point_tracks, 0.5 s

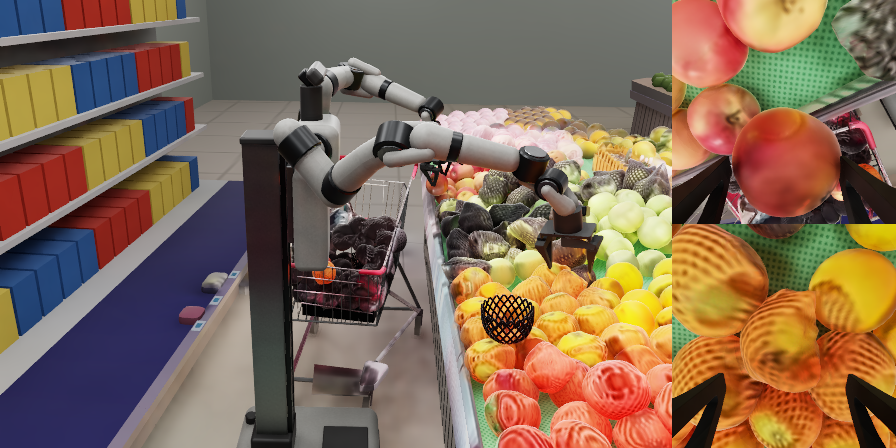R 505 89 1362, 19 90 40, 83 7 -56, 80. L 339 -151 2087, 14 86 49, -59 47 -65, 70. Base. Camera 628, 0 -94 -34
0: (567.4, 215.2, 1.315)
1: (546.5, 263.0, 1.390)
2: (594.4, 268.0, 1.334)
10: (436.1, 145.0, 2.028)
11: (431.7, 184.3, 2.058)
12: (444.9, 172.8, 2.116)
base: (0.000, 0.000, 0.000)

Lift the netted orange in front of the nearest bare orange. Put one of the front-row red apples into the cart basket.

0: (568.3, 229.7, 1.325)
1: (548.3, 276.5, 1.399)
2: (593.1, 282.0, 1.347)
10: (416.2, 143.1, 2.066)
11: (412.2, 181.0, 2.099)
12: (424.6, 171.4, 2.151)
base: (0.000, 0.000, 0.001)
